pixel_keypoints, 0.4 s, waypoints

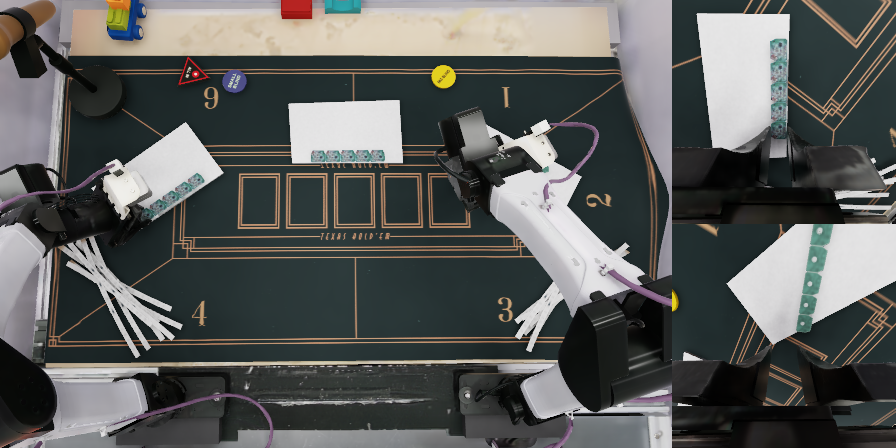R 248 -83 791, 42 -19 89, 45 89 -2, 42. L -362 -18 793, 52 -26 81, 59 80 -13, 23. Camera 813, 1 -12 -99

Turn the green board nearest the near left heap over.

R634447480647413473663464466 L243512500313497501303474499
